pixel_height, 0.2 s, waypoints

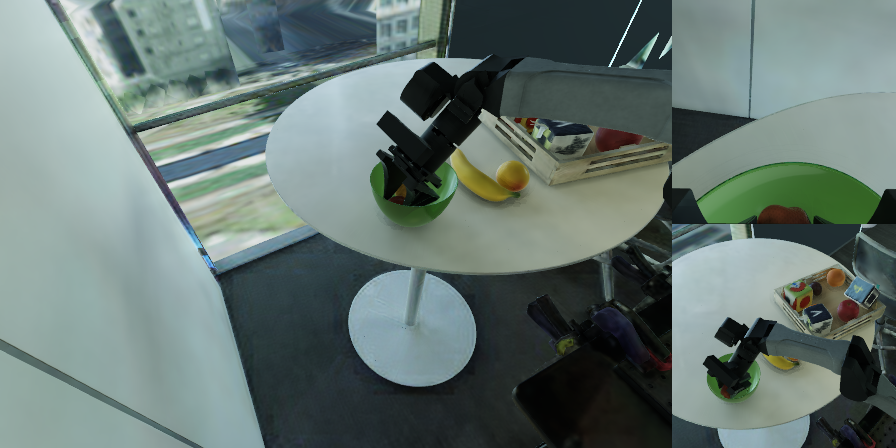R 73 423 447, -67 71 -23, -49 -19 85, 44. Camera 457, -7 72 69, 100 9 0

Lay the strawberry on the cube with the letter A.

R397204036501500500496
